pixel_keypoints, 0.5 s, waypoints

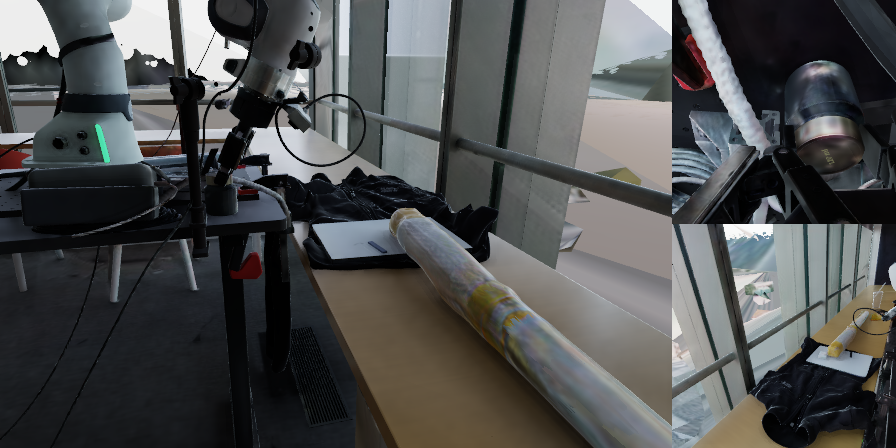R -208 -87 818, -44 86 26, 7 32 -94, 48. Camera 357, 1 -95 -32

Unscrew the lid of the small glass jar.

R410355537383438498384444547
